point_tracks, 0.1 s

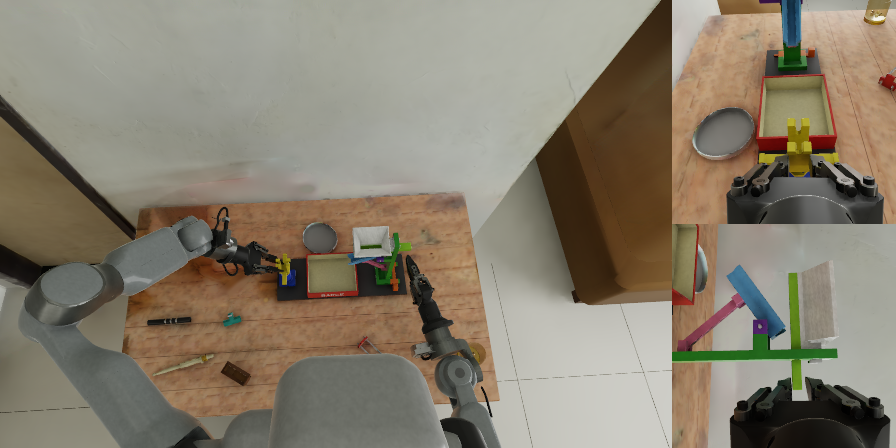R 190 95 1126, -29 -85 43, -1 -45 -89, 19. L -158 123 1228, 70 29 65, 4 90 -44, 23. Camera 1272, 0 -44 -90
0: (425.8, 302.8, 1.073)
1: (407.5, 262.9, 1.143)
2: (409.6, 257.4, 1.108)
10: (245.7, 256.7, 1.150)
11: (280.7, 274.0, 1.218)
12: (281.0, 259.9, 1.237)

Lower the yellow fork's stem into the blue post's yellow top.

0: (425.8, 302.8, 1.074)
1: (407.5, 262.9, 1.143)
2: (409.5, 257.4, 1.108)
10: (246.1, 257.2, 1.153)
11: (280.9, 270.7, 1.227)
12: (281.1, 264.1, 1.235)
